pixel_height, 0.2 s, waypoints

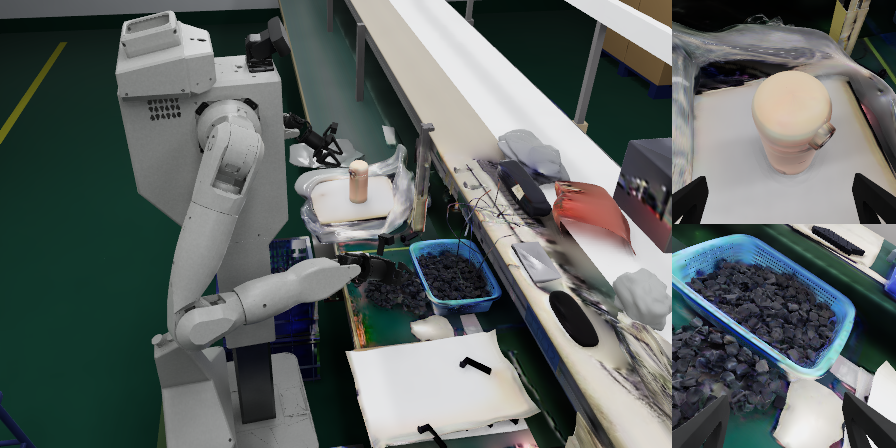R 190 1145 1426, 75 46 47, 63 -29 -72, 70. L 11 1113 2059, 80 59 -8, -11 2 -99, 88. Base. Head -5 64. Camera 1329, 0 56 83, 100 0 0

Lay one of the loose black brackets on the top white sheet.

R402271181492489498499 L336156226498501501502 B500500500
